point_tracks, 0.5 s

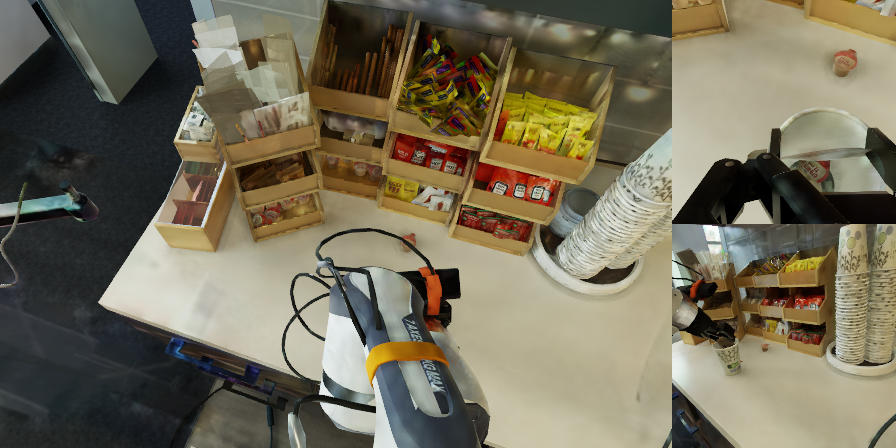R 105 123 755, -5 -24 97, 100 -9 3, 64. Camera 841, -1 -52 -86
0: (410.8, 326.2, 0.638)
1: (372.2, 296.4, 0.753)
2: (419.8, 292.1, 0.756)

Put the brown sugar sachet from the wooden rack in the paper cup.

0: (410.0, 326.0, 0.639)
1: (375.5, 295.8, 0.754)
2: (413.8, 292.2, 0.757)
